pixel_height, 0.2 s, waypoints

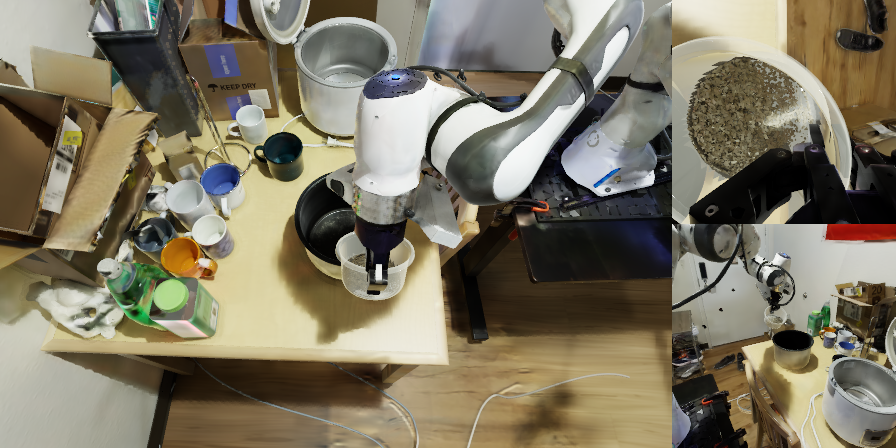R 62 626 204, -1 92 -39, -6 -39 -92, 10. Camera 887, 0 89 45, 100 0 0

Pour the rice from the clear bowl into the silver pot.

R354264277473511505499
